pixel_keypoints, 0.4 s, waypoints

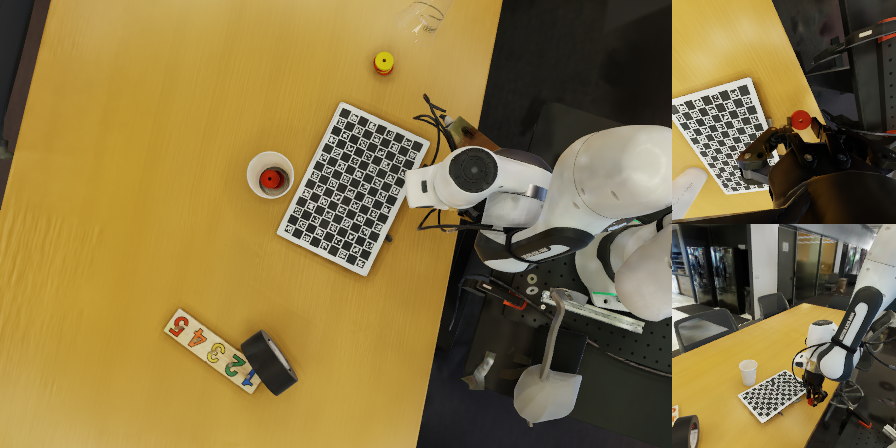R 208 -51 1425, 2 8 100, 76 65 -6, 36. Camera 1473, 0 -7 -100

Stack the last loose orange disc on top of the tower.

R581314484565325485583348486
